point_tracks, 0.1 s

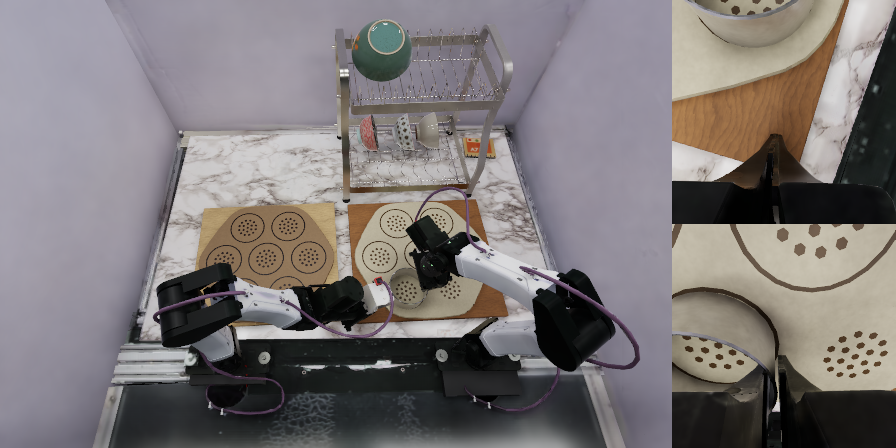R 234 160 977, -2 28 96, 98 -19 7, 5. L 77 226 955, 73 11 68, 31 83 -47, 0. Camera 972, 0 -50 -87
0: (437.4, 278.3, 0.862)
1: (420.1, 285.6, 0.976)
2: (429.1, 283.7, 0.978)
10: (331.8, 314.0, 0.874)
11: (367.4, 315.2, 0.951)
12: (364.7, 307.9, 0.960)

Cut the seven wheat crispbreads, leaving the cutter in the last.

0: (438.9, 286.8, 0.866)
1: (427.6, 296.4, 0.978)
2: (435.0, 294.7, 0.978)
10: (326.7, 317.5, 0.883)
11: (359.4, 320.2, 0.966)
12: (356.8, 313.0, 0.975)
